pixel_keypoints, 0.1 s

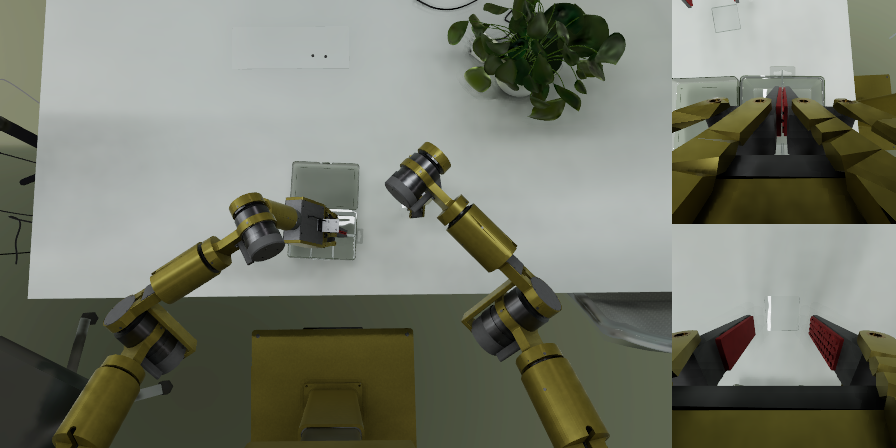R 174 -70 1334, 1 13 99, 11 99 -13, 60. L 9 21 1288, 47 14 87, -5 99 -14, 1. Camera 1356, 0 -14 -99

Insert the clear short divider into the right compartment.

R580440500572429500576482500 L477502502504518502504509501
